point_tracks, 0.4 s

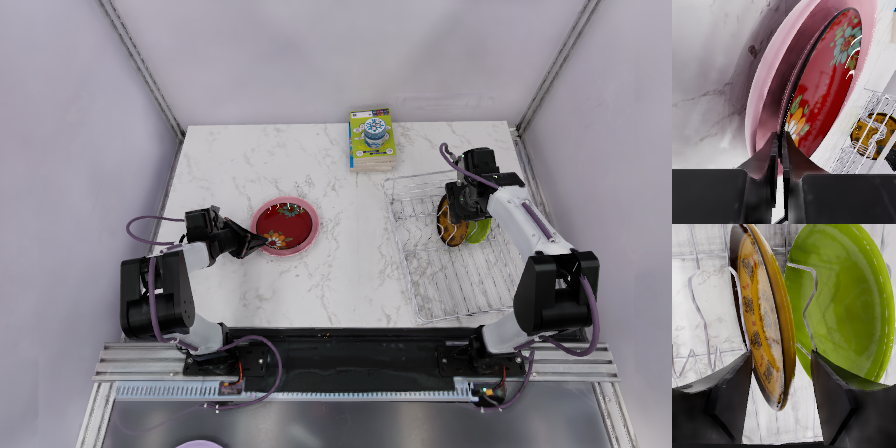R 332 -17 966, 10 7 99, 98 -16 -9, 45. L -206 44 1039, 49 -20 85, 44 -78 -44, 3. Camera 955, -3 -49 -87
0: (477.3, 212.7, 0.847)
1: (452.0, 219.3, 0.969)
2: (477.5, 215.3, 0.963)
10: (230.3, 251.0, 0.937)
11: (263.2, 236.5, 1.034)
12: (260.2, 243.0, 1.044)

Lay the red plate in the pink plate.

0: (475.8, 210.4, 0.860)
1: (450.2, 214.8, 0.982)
2: (474.8, 211.1, 0.977)
10: (230.4, 250.3, 0.937)
11: (264.4, 233.3, 1.030)
12: (259.3, 243.7, 1.048)
